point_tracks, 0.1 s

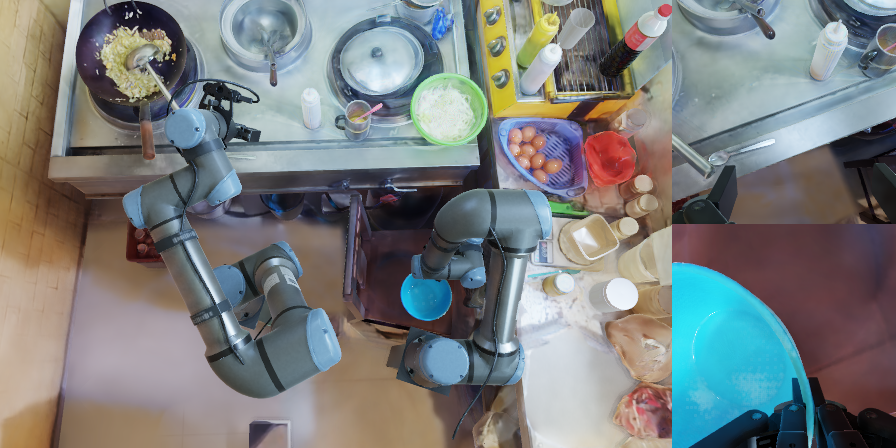R 363 190 1789, -20 53 83, 54 -64 54, 6. L -246 -240 1236, 14 -20 97, 95 29 -8, 88. Camera 2303, 0 -26 -97
0: (449.7, 261.3, 1.690)
1: (435.1, 279.2, 1.782)
2: (438.1, 274.3, 1.796)
10: (219.6, 128.0, 1.120)
11: (257.6, 133.7, 1.232)
12: (217.1, 121.7, 1.241)

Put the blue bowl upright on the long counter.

0: (457.0, 248.1, 1.650)
1: (442.3, 266.7, 1.744)
2: (444.5, 262.6, 1.755)
